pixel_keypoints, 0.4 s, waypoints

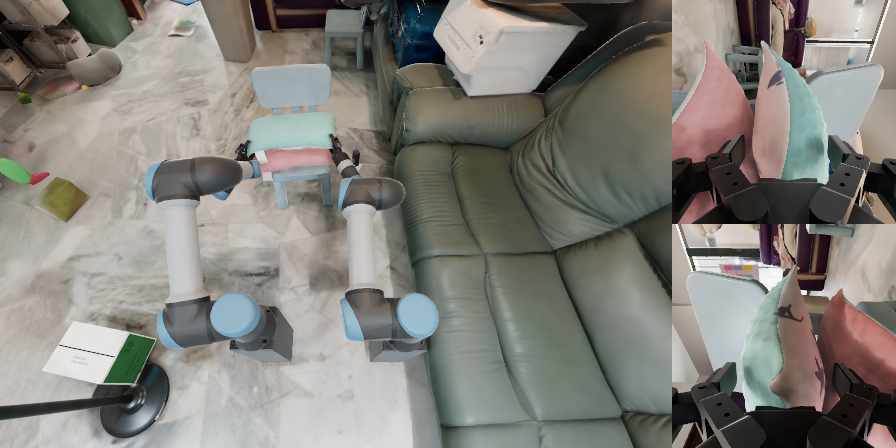R -25 -400 1450, -42 -80 42, 0 46 89, 85. L -414 -373 1454, 39 -83 40, -3 -45 -89, 74. Camera 1494, 0 -49 -87

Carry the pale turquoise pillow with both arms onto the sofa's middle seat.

R505404500495371513495385488 L404414500414381513418392488
